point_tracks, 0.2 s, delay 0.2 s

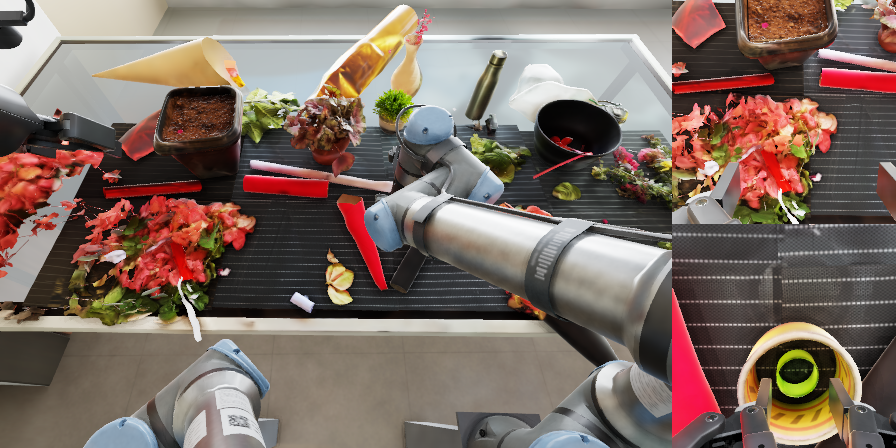R 159 -11 802, 1 50 87, 100 1 -2, 41. L -345 -101 448, 4 3 100, 100 -1 -4, 88. Camera 744, -1 -50 -86
0: (409.0, 191.1, 0.698)
1: (387.6, 219.3, 0.802)
2: (412.4, 219.6, 0.801)
10: (-6.9, 120.6, 0.329)
11: (125.6, 150.4, 0.446)
12: (50.4, 151.7, 0.450)

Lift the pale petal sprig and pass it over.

0: (431.3, 180.0, 0.635)
1: (394.1, 206.4, 0.736)
2: (419.1, 212.1, 0.743)
